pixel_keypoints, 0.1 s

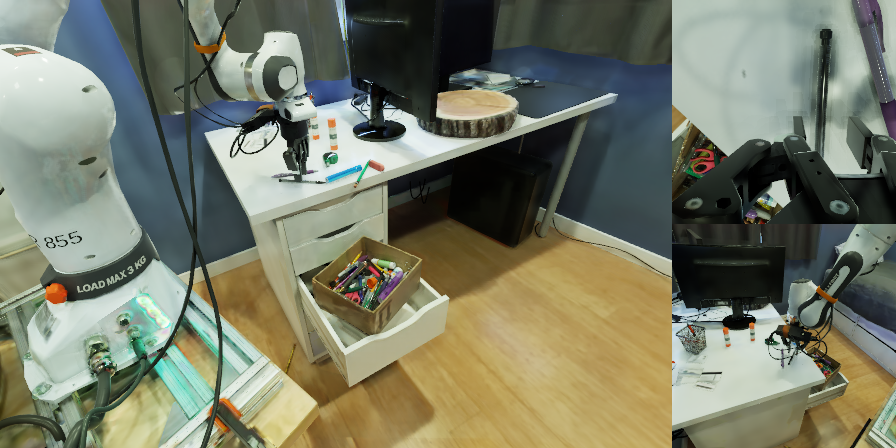R -99 -140 921, 8 82 57, 25 -57 78, 36. Camera 438, -9 -81 -58

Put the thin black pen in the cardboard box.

R459368506463436510468424502
